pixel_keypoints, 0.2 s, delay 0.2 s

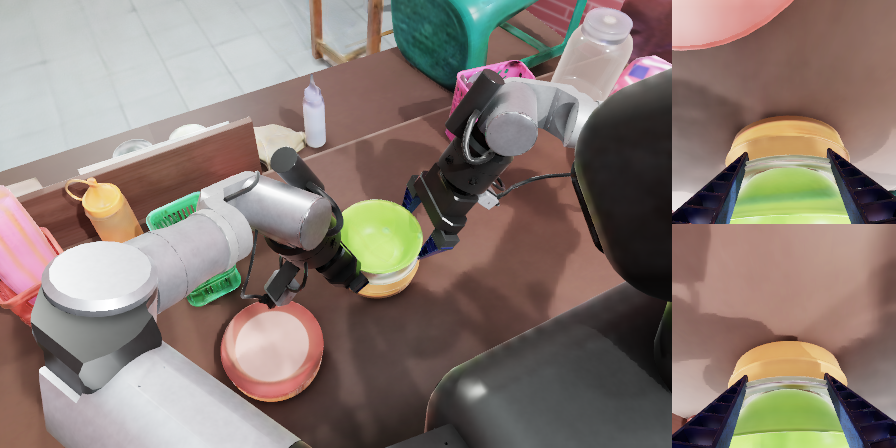R 132 25 886, -34 62 70, 29 78 -55, 78. L 19 73 855, 29 36 89, -60 -65 46, 78. Camera 783, 0 -58 -81

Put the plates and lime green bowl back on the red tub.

R607444477562483477583547479 L491517477498525479532581481
